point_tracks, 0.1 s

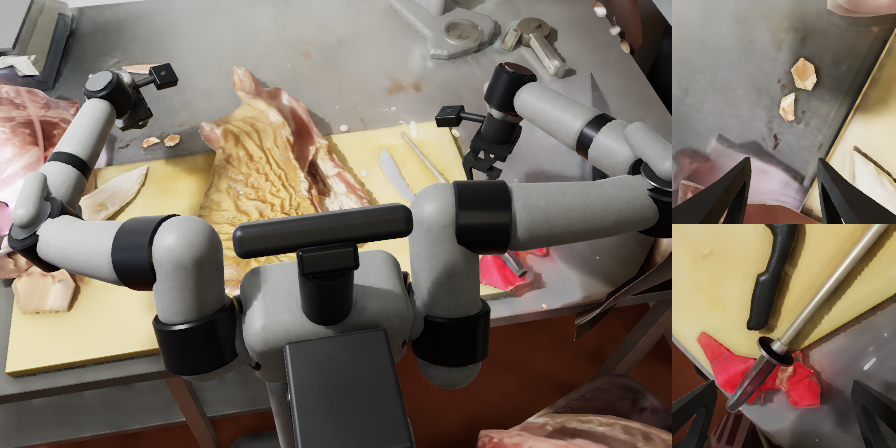R 267 -93 1157, -11 69 72, 45 -61 65, 89. L -401 -219 1278, 0 20 98, 49 85 -17, 43. Camera 1040, 0 -59 -81
0: (502.6, 120.4, 1.071)
1: (473.3, 190.4, 1.122)
2: (491.4, 157.1, 1.193)
10: (116.4, 91.6, 1.161)
11: (143.9, 128.5, 1.273)
12: (130.1, 102.5, 1.284)

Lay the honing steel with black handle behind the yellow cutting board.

0: (507.6, 123.3, 1.069)
1: (478.3, 193.3, 1.120)
2: (498.3, 160.7, 1.190)
10: (116.4, 91.6, 1.161)
11: (143.9, 128.6, 1.273)
12: (129.9, 102.3, 1.284)
